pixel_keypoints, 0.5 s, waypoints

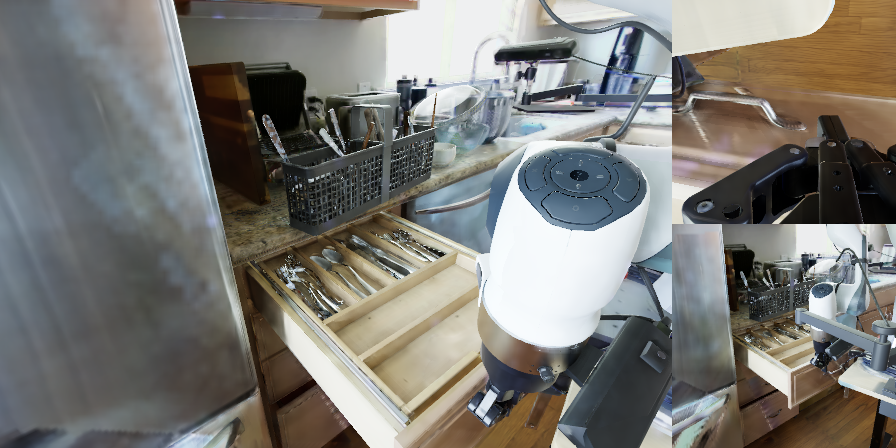R 213 231 426, 19 76 62, -78 50 -38, 0. Camera 319, -4 -90 -44

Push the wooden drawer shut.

R659677549652741542643756543
